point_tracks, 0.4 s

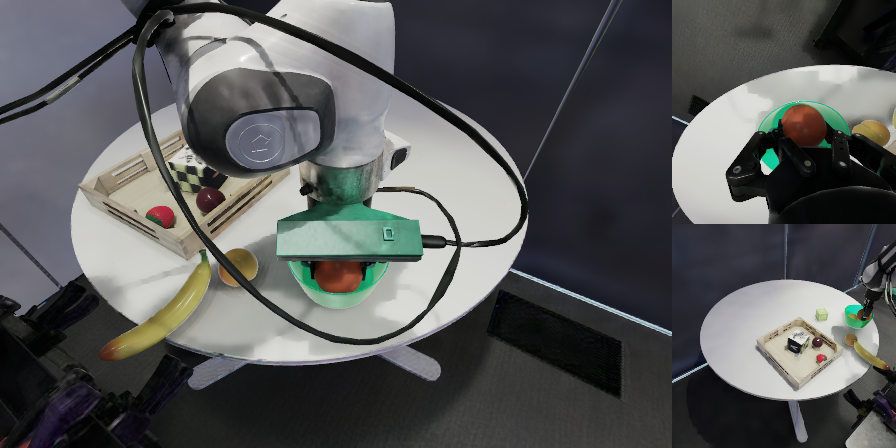R 3 71 487, 0 71 71, -100 -1 1, 67. Camera 463, 1 -71 -71
0: (339.2, 212.2, 0.402)
1: (368.3, 273.2, 0.486)
2: (308.3, 272.4, 0.487)

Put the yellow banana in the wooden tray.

0: (337.6, 202.7, 0.390)
1: (371.2, 268.0, 0.473)
2: (301.9, 265.4, 0.475)
